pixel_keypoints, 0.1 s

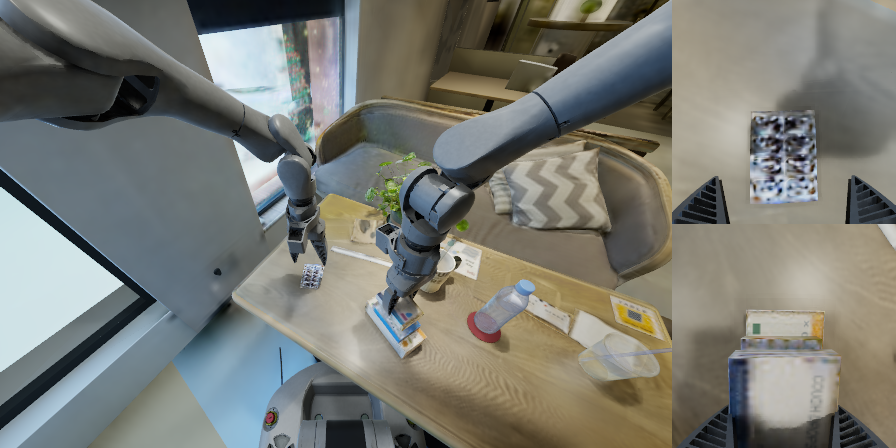R 158 195 574, 5 70 71, 85 -40 34, 65. L -82 112 722, 0 71 70, -99 -9 9, 83. Base. Camera 685, 0 -71 -70

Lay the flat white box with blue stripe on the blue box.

R571582512551631511574608506 L473520523458556521493561521 B500500500
